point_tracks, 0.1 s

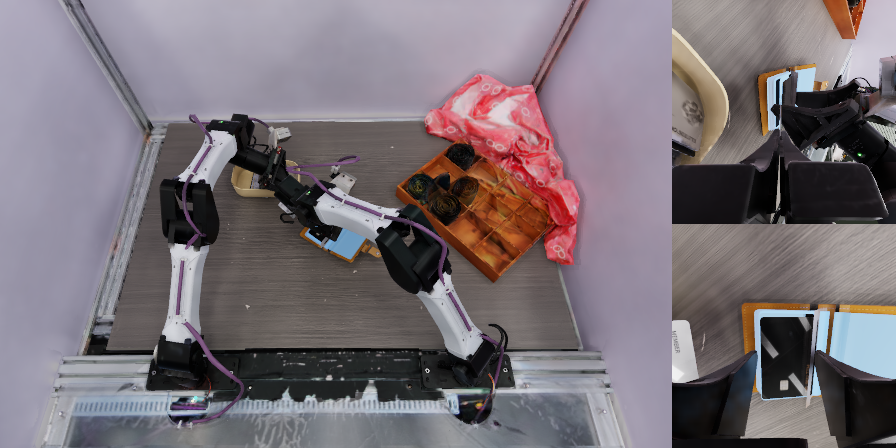R -28 -1 1075, 24 -6 97, 85 49 -18, 62. L -112 -86 1064, 87 34 37, 44 -17 -88, 1. Camera 966, -2 -49 -87
0: (312.1, 226.7, 0.959)
1: (312.5, 216.1, 1.082)
2: (338.8, 231.4, 1.068)
10: (249.6, 173.3, 1.020)
11: (294.5, 189.9, 1.055)
12: (291.8, 191.8, 1.073)

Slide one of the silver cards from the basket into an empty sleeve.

0: (312.0, 226.1, 0.957)
1: (313.3, 216.1, 1.080)
2: (337.6, 230.2, 1.067)
